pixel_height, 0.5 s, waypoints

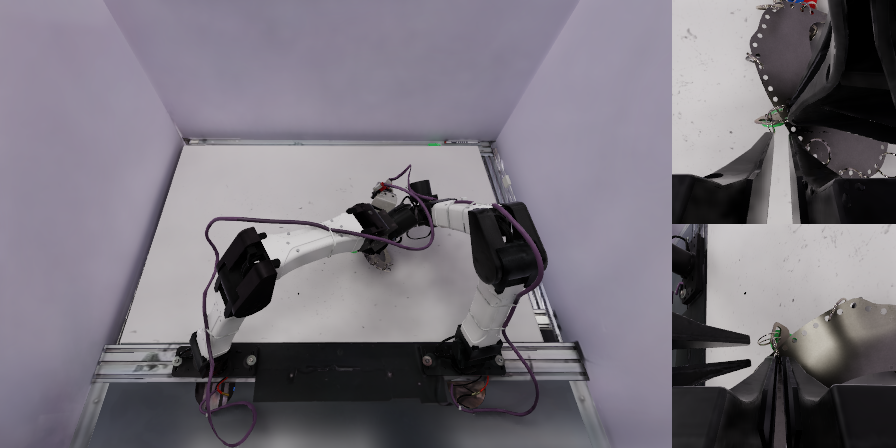R 84 767 415, -96 28 -7, 15 68 72, 2. L 69 744 395, -3 80 59, 95 21 -24, 14. Camera 854, 0 86 52, 100 0 0

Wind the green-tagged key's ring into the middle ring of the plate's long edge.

R365239086500500500498 L358242106499498501501
